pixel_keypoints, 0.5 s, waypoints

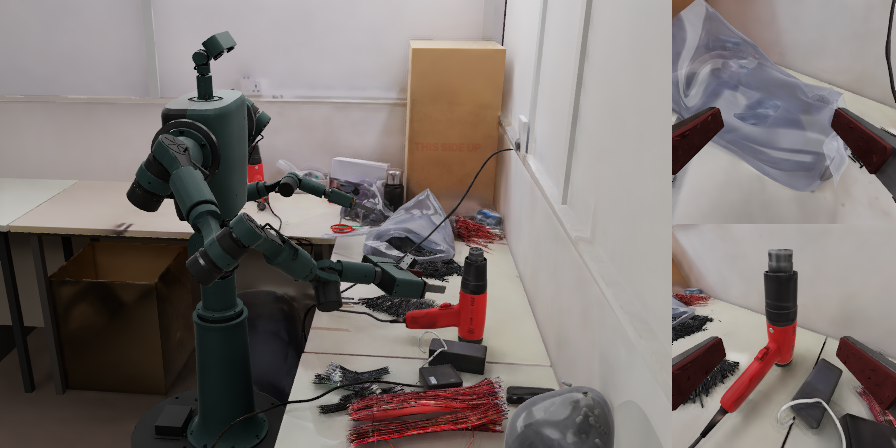R 214 133 1560, 86 14 49, 43 30 -85, 86. L 112 -48 2245, 93 36 1, -1 5 -100, 86. Camera 847, 0 -94 -34

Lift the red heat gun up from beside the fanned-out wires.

R578607544608592539633618541 L500458499
